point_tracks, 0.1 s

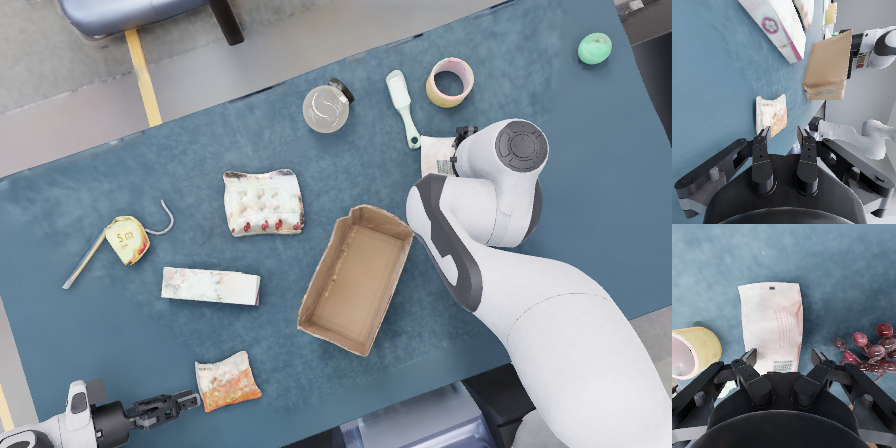R 242 -111 923, 0 -3 100, -1 100 3, 85. L -280 329 860, 83 -14 53, 51 -16 -84, 42. Camera 952, 0 -7 -100
0: (474.2, 162.7, 0.803)
1: (456.9, 142.6, 0.921)
2: (456.0, 194.8, 0.925)
10: (116.9, 423.6, 0.796)
11: (190.8, 402.5, 0.834)
12: (182.9, 397.1, 0.886)

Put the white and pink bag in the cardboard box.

0: (472.8, 159.6, 0.818)
1: (455.1, 139.1, 0.936)
2: (454.7, 190.6, 0.941)
10: (100.1, 432.0, 0.769)
11: (177.2, 411.5, 0.804)
12: (170.8, 404.9, 0.857)
